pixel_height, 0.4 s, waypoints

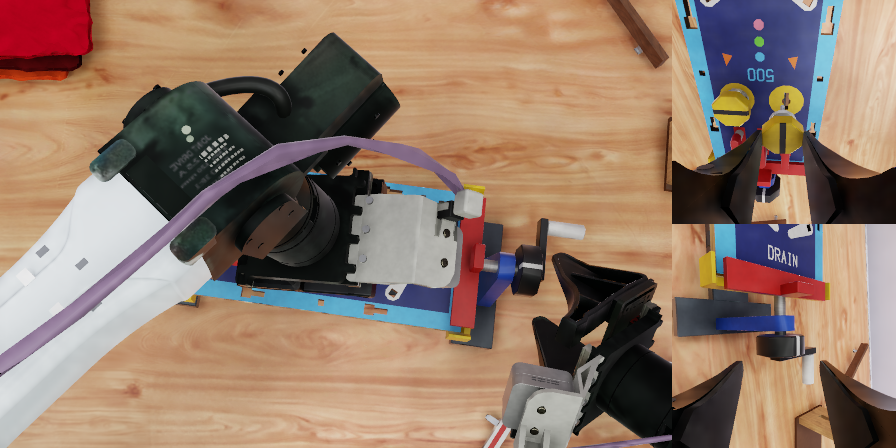R 181 620 88, -63 50 59, 10 -71 70, 63. L -36 582 123, 28 96 -1, -12 3 -99, 32. Camera 755, 0 97 24, 100 0 0

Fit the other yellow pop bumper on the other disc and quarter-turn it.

R530284121501500499501 L299253168499501501468
